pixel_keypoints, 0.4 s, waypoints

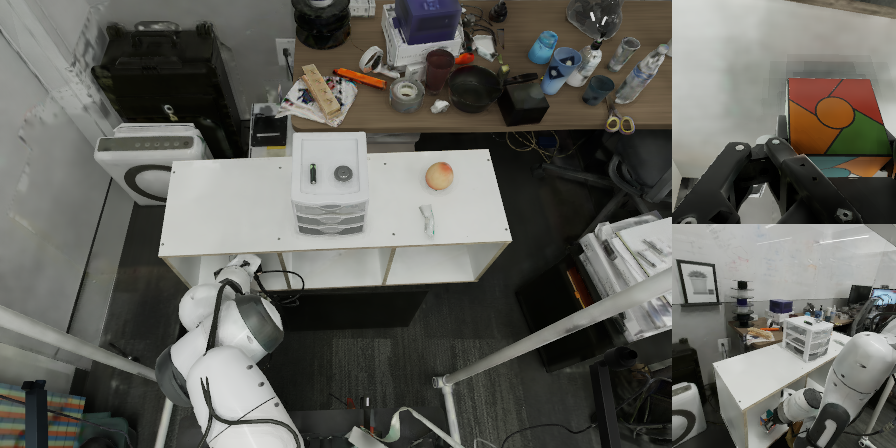R -302 136 1367, -13 -8 99, -98 18 -11, 59. Camera 1315, 0 -46 -89

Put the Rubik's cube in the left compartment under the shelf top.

R403571511413558509401561513
